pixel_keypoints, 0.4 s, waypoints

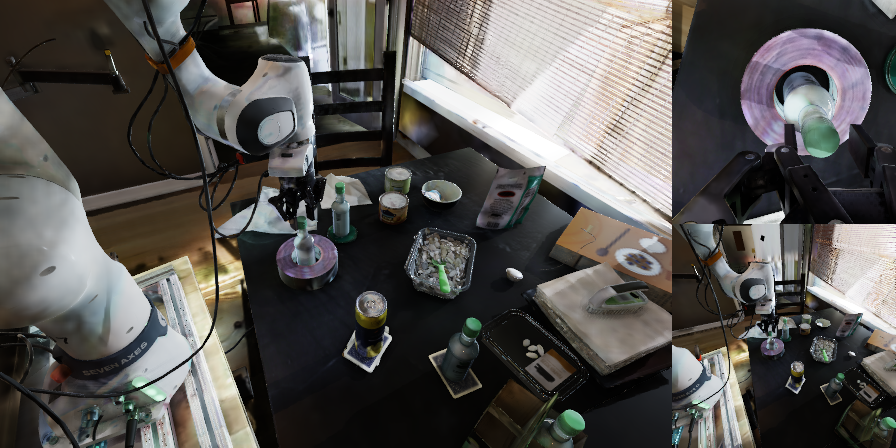R -77 -8 754, 3 75 66, 73 -46 50, 44. Camera 647, -3 -75 -66

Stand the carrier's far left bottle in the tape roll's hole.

R458397450452480452476460459
